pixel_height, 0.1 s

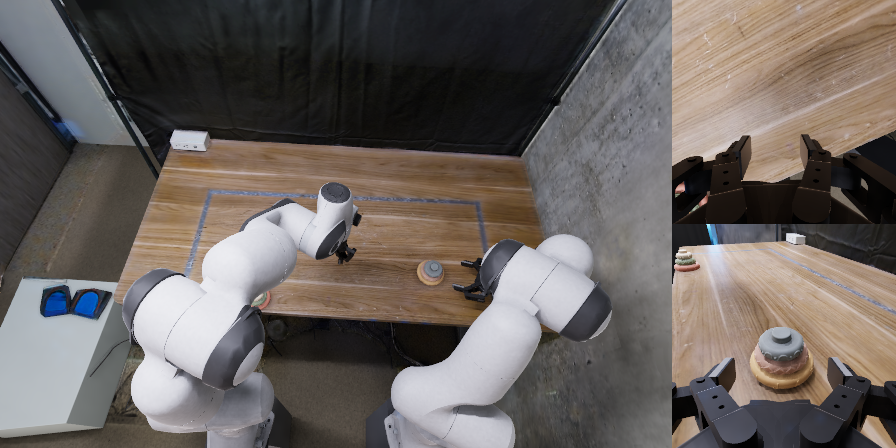R 426 1135 500, -81 40 43, 46 -2 89, 81. L 16 1041 516, 0 100 0, 89 0 -46, 44. Camera 1215, 2 86 52, 100 -2 0

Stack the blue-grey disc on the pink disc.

R459275086498499501500 L333256174500500500501
